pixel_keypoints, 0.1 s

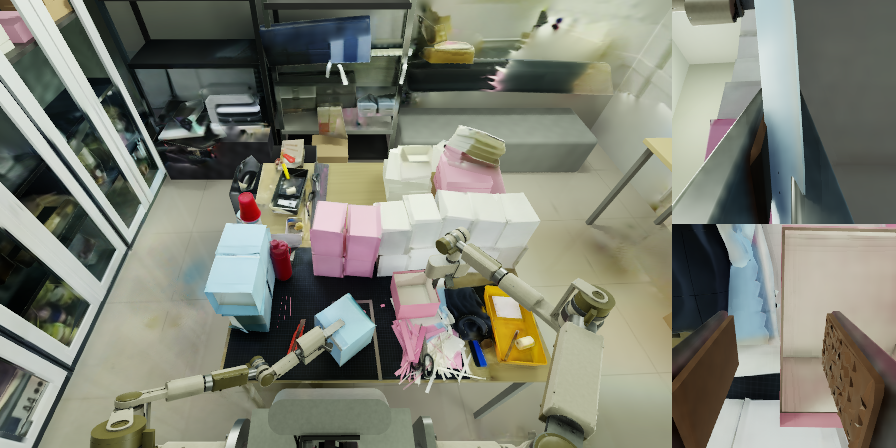R 394 229 1293, 0 65 76, -100 7 -6, 38. L 14 353 1206, 79 -46 41, -2 65 76, 3. Camera 1301, 0 -65 -76

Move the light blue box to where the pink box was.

R611564500610589500597591500 L476681503504651498504649505
